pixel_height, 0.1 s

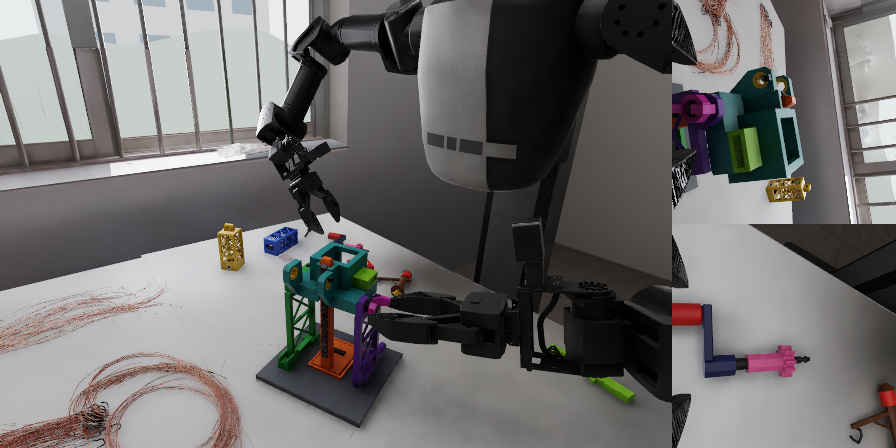R -12 428 1027, 52 82 -23, -53 9 -84, 78. L 66 322 468, -87 19 46, 49 19 85, 63. Camera 479, 0 38 93, 100 -1 0

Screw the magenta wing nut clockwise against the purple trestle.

R331228051500500500501 L382311156543501484501
